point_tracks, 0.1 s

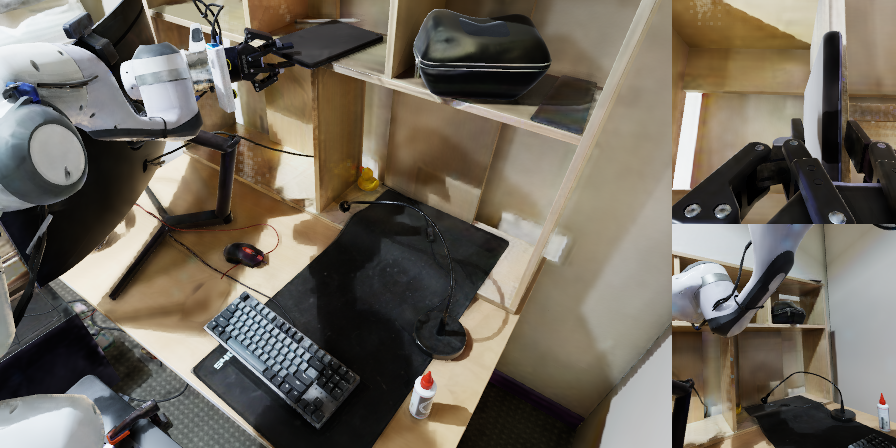R -106 -378 986, 94 -25 22, 3 72 70, 36. Camera 886, 0 -74 -68
0: (235.6, 64.1, 0.959)
1: (287.5, 42.5, 0.966)
2: (290.1, 67.2, 1.005)

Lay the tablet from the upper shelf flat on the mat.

0: (237.6, 63.8, 0.962)
1: (289.9, 44.0, 0.973)
2: (291.6, 68.8, 1.011)
